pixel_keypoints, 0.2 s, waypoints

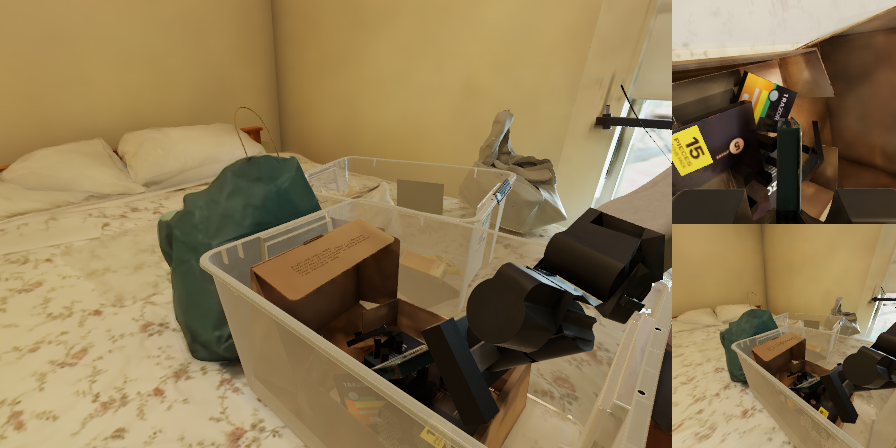R 153 176 501, -55 47 69, -38 -88 29, 15. Camera 449, 0 -91 -42

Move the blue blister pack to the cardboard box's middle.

R687652504612698507607677498
